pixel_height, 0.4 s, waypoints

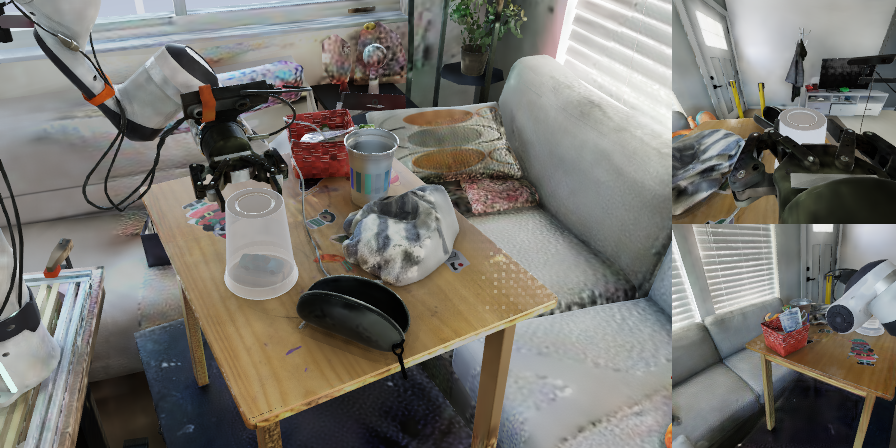R -124 513 779, 38 11 -92, -92 2 -38, 83. Camera 647, 0 58 81, 100 0 0

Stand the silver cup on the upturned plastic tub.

R247182144505510498505
